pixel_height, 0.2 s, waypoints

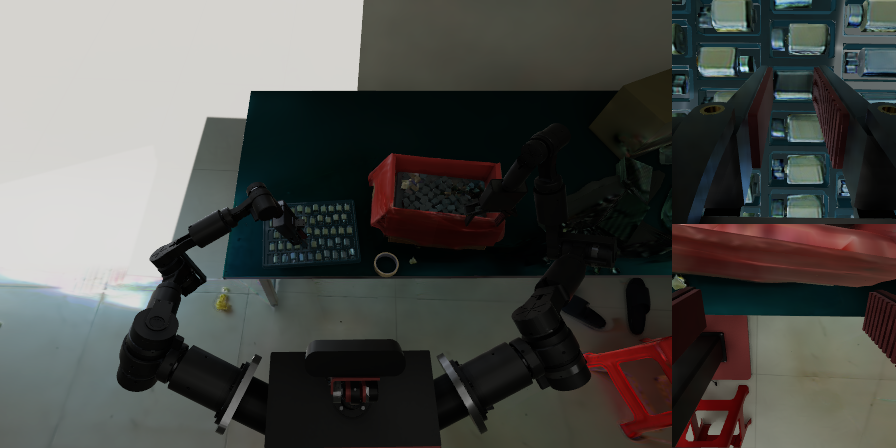R 467 1061 584, 0 100 2, 100 0 0, 86. L -111 1264 623, 31 95 3, 8 0 -100, 25. Camera 1301, 1 88 48, 100 -1 0

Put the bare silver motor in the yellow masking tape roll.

R481224240 L303237065500499500495
